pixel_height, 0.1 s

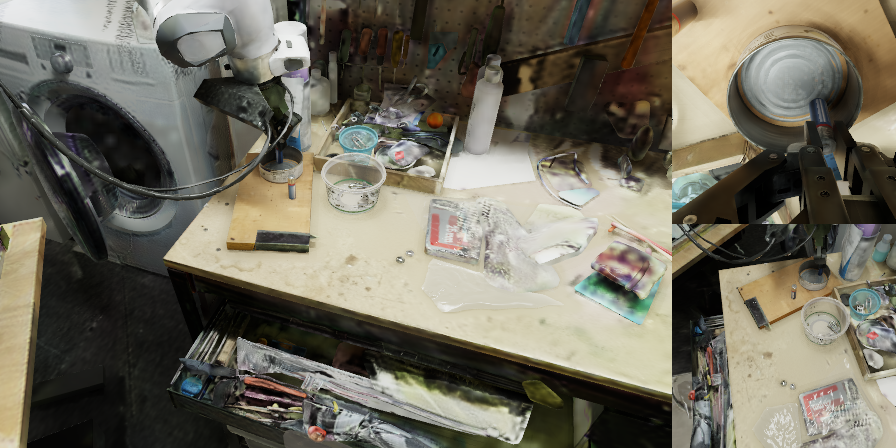R -107 548 813, 12 98 17, -81 0 58, 14. Camera 617, 1 68 73, 100 -1 0

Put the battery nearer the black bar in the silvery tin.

R278142070500499500518
